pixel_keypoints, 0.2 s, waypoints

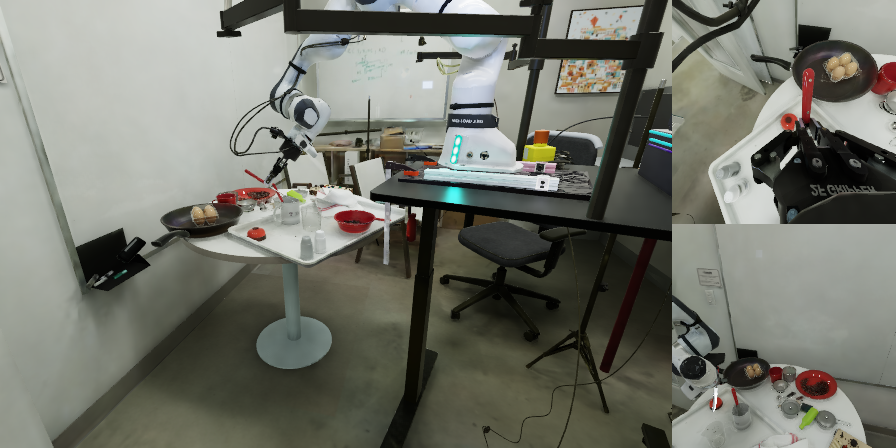R -247 -155 1184, -61 79 6, -19 -22 96, 12. Camera 473, -1 -94 -35

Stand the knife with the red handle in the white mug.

R466394553442421534441421522
